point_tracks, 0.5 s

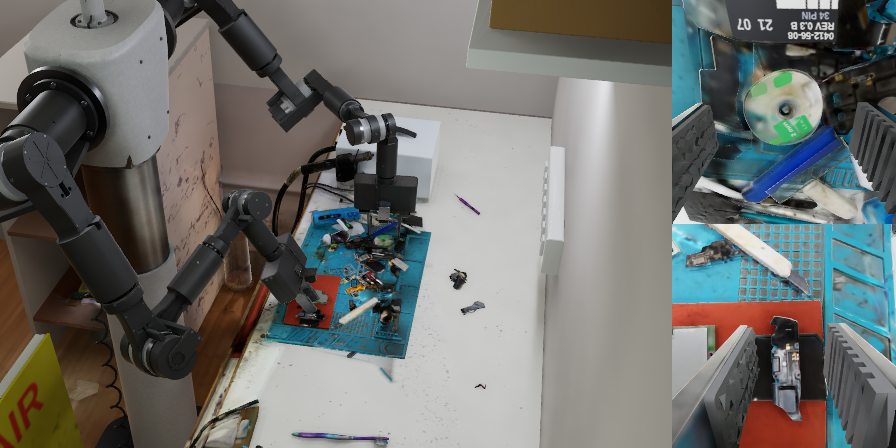R -54 167 1919, 52 73 44, -15 58 -80, 30. L 115 11 2146, 0 81 59, -99 -7 9, 63. Camera 1327, 0 -80 -59
0: (280.3, 262.1, 1.866)
1: (312.7, 294.6, 1.938)
2: (308.8, 309.7, 1.899)
10: (385.7, 187.0, 2.075)
11: (367.0, 227.6, 2.149)
12: (401.4, 229.8, 2.142)

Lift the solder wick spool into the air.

0: (280.2, 258.7, 1.859)
1: (313.1, 291.0, 1.932)
2: (309.4, 305.9, 1.894)
10: (385.8, 187.0, 2.075)
11: (367.2, 227.6, 2.149)
12: (401.3, 229.8, 2.142)
